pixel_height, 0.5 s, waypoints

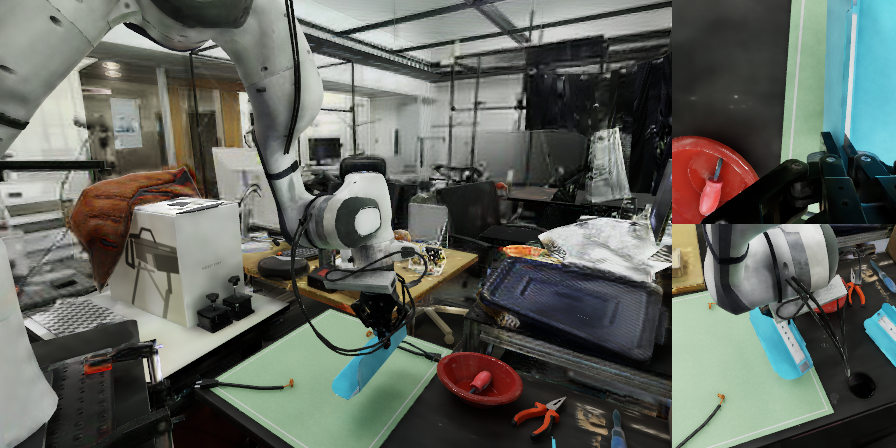R 92 408 662, 11 99 -8, -83 14 53, 7. Camera 552, 0 23 97, 100 2 0

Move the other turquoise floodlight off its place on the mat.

R437388134501489500494
